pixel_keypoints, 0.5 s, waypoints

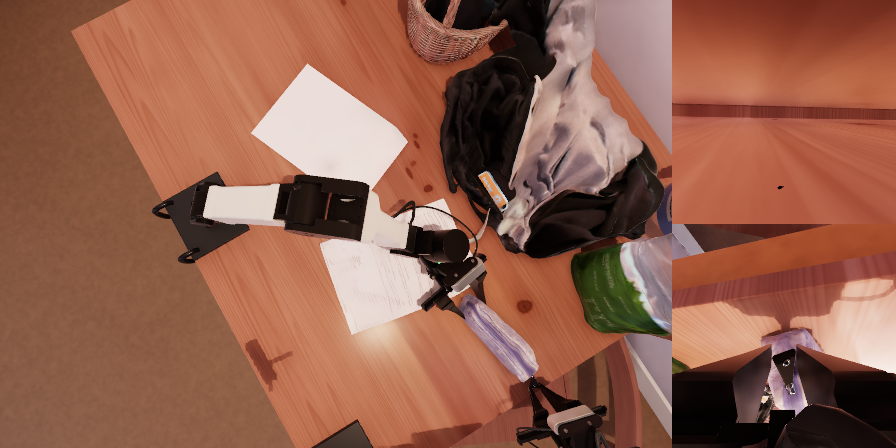R 403 335 834, -18 -49 85, -96 29 -4, 20. L 289 178 878, 60 78 21, 77 -62 11, 49. Camera 913, 0 -13 -99

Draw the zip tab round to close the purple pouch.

R738829530703742522687752521 L605562500647612500625641501
